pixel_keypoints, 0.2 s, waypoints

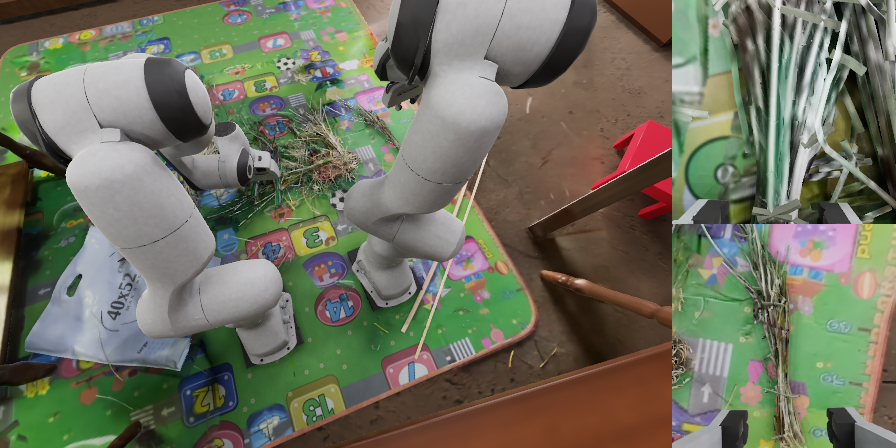R 238 -409 882, -1 37 93, 86 -47 19, 46. L -300 -153 963, 1 37 93, 100 -8 2, 46. Camera 860, 0 -37 -93

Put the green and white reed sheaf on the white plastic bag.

R580273500561327499578314501 L410410510431437509410440508
